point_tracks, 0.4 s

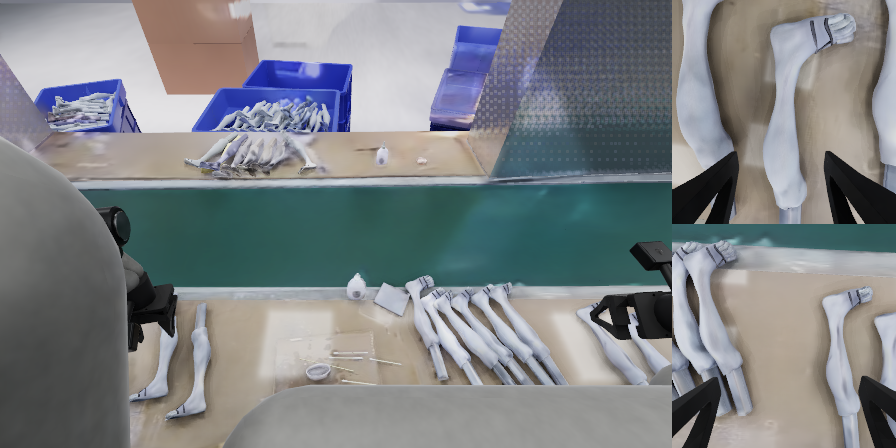R 495 158 575, -2 28 96, 100 -6 4, 88. L -347 211 639, 5 85 53, -98 14 -13, 54. Base. Camera 686, 0 -69 -72
0: (695.0, 313.6, 0.460)
1: (591.4, 317.0, 0.573)
2: (651.8, 312.8, 0.577)
10: (132.9, 287.2, 0.576)
11: (135.7, 337.3, 0.634)
12: (176.1, 330.3, 0.644)
base: (0.000, 0.000, 0.000)

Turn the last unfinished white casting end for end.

0: (695.0, 313.5, 0.460)
1: (591.1, 316.9, 0.573)
2: (652.2, 312.6, 0.577)
10: (92.3, 267.4, 0.519)
11: (92.0, 331.5, 0.569)
12: (159.9, 305.7, 0.604)
